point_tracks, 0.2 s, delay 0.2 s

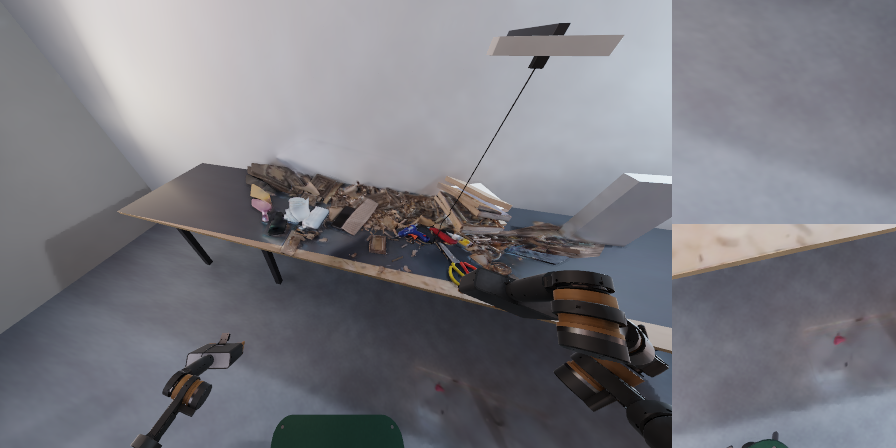R 384 196 501, 19 42 89, 88 33 -35, 72. L -415 482 753, 0 25 97, 100 -2 1, 72. Base. Camera 640, 0 -73 -69
0: (508.0, 293.3, 0.394)
1: (460.9, 289.7, 0.517)
2: (500.4, 305.9, 0.485)
10: (213.6, 357.0, 0.637)
11: (243.9, 343.9, 0.754)
12: (220.9, 344.4, 0.753)
base: (0.000, 0.000, 0.000)

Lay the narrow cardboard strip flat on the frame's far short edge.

0: (508.0, 293.3, 0.394)
1: (460.9, 289.7, 0.517)
2: (500.3, 305.8, 0.485)
10: (213.5, 357.1, 0.637)
11: (243.9, 344.0, 0.753)
12: (220.8, 344.5, 0.753)
base: (0.020, -0.002, 0.037)
